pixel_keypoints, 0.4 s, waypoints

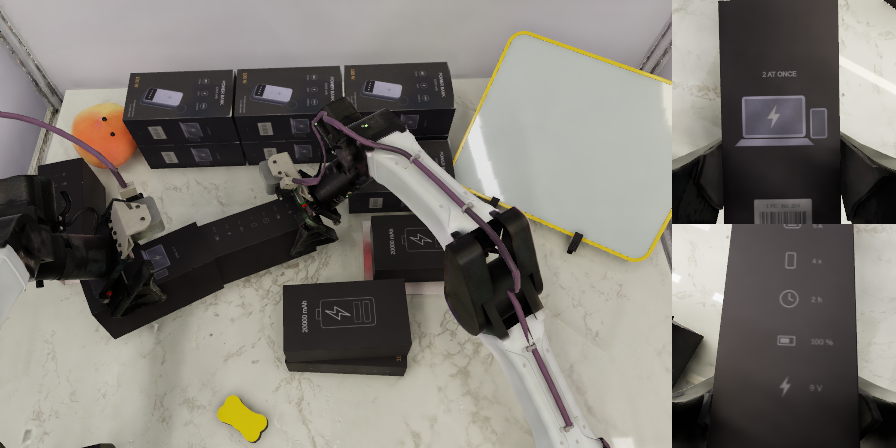R -75 14 871, -78 56 28, -41 -79 45, 58. L -272 71 795, 63 5 77, 49 75 -45, 75. Camera 850, -2 -47 -89

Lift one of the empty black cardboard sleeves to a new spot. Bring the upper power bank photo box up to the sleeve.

R500455504449542510435493502 L235552532324600520312523518
